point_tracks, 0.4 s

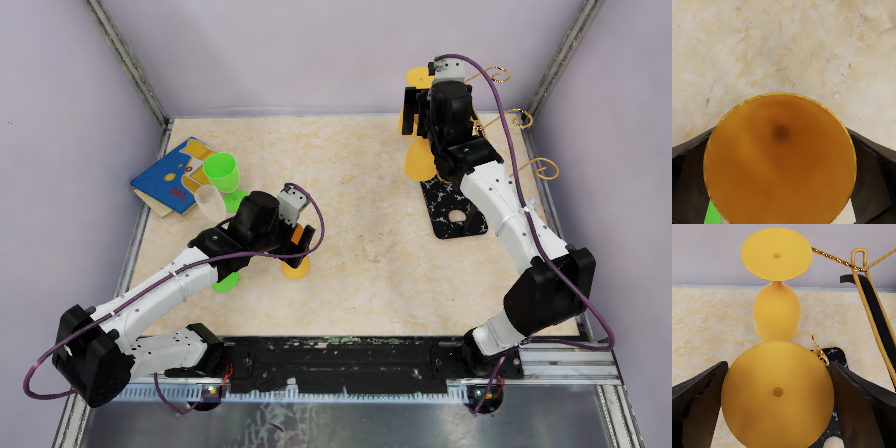R 204 -244 860, 3 -70 72, 100 -2 -7, 75. L -103 34 917, 47 -18 86, 79 53 -31, 86. Camera 954, -3 -48 -87
0: (438.2, 141.8, 0.773)
1: (407.7, 112.6, 0.863)
2: (451.9, 110.8, 0.857)
10: (258.8, 251.3, 0.813)
11: (309.2, 251.4, 0.901)
12: (274.9, 226.4, 0.934)

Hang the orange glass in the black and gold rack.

0: (444.0, 146.3, 0.765)
1: (414.4, 113.4, 0.848)
2: (453.5, 112.2, 0.846)
10: (258.7, 251.4, 0.813)
11: (309.3, 251.5, 0.900)
12: (274.7, 226.3, 0.934)
